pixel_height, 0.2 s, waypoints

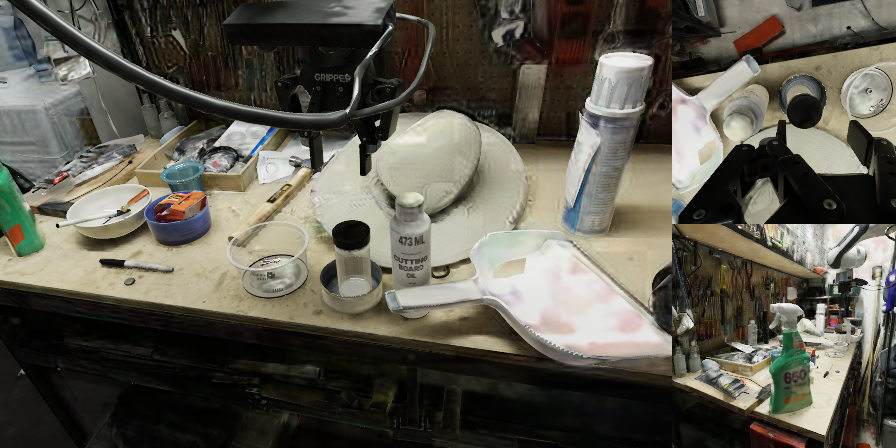R -14 240 478, -2 100 -7, -91 1 41, 58. Camera 449, -5 56 83, 100 8 0

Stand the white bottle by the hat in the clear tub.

R377164208506497499499
